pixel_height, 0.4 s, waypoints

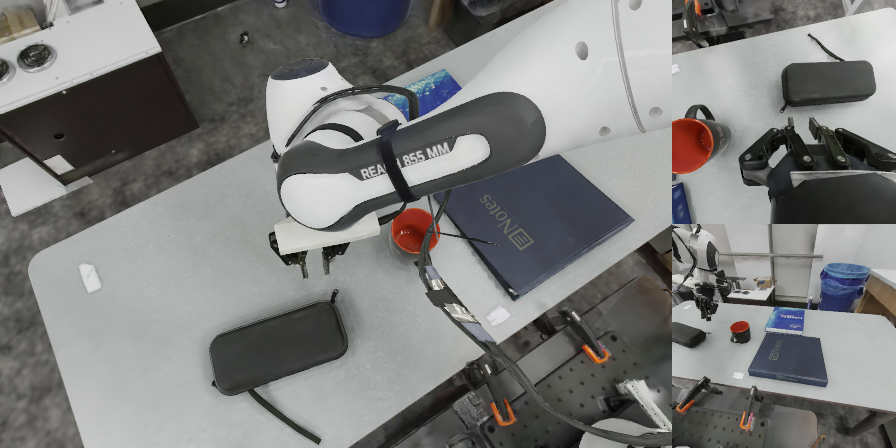R -35 670 201, 2 91 -41, -97 -8 -23, 28. Camera 768, 0 92 39, 100 0 0

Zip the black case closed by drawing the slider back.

R338270075488551490501
